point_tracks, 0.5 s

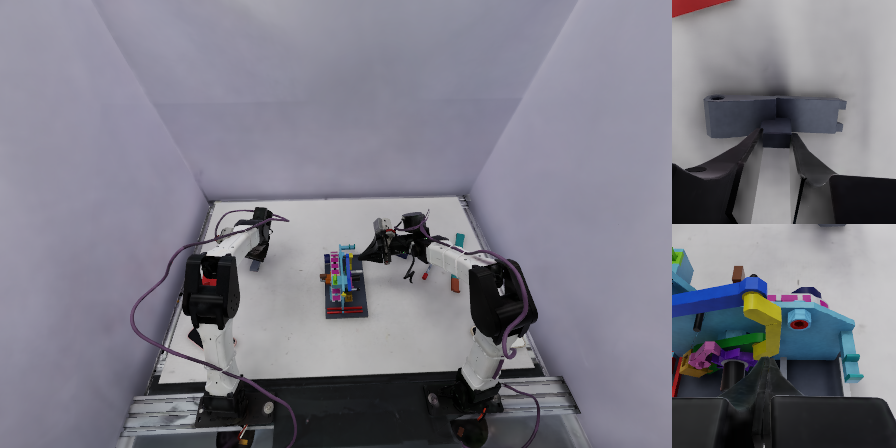R 81 105 844, -98 16 13, -5 -78 63, 0. L -288 118 972, -47 35 81, 14 -88 46, 21. Camera 878, 0 -62 -79
0: (399.3, 251.1, 0.829)
1: (361.8, 259.4, 0.838)
2: (361.1, 254.1, 0.851)
10: (265.9, 247.0, 0.875)
11: (259.2, 251.0, 0.982)
12: (256.1, 261.5, 0.963)

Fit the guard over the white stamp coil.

0: (414.9, 248.7, 0.788)
1: (375.1, 251.8, 0.827)
2: (376.0, 246.9, 0.841)
10: (263.9, 242.5, 0.838)
11: (257.6, 249.6, 0.943)
12: (254.4, 257.1, 0.928)
